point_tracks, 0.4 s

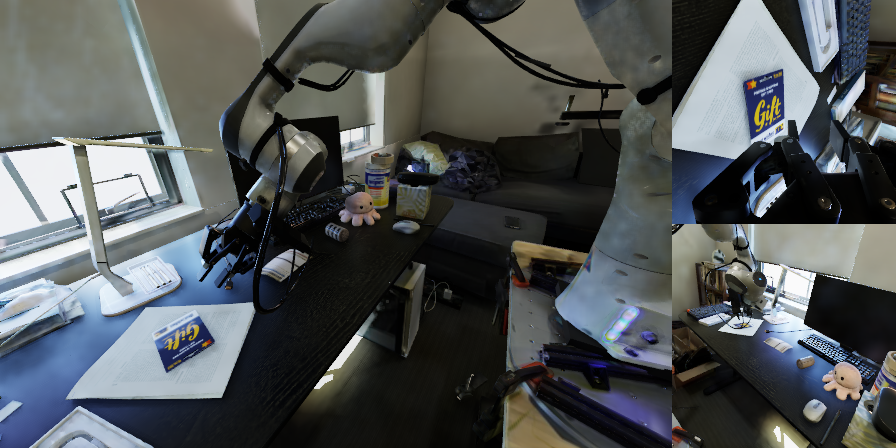R -247 107 498, -58 81 -9, -52 -46 -71, 36. Camera 452, -5 -90 -44
0: (248.7, 229.0, 0.510)
1: (223.3, 282.0, 0.518)
2: (198.6, 273.3, 0.479)

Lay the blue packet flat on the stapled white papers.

done
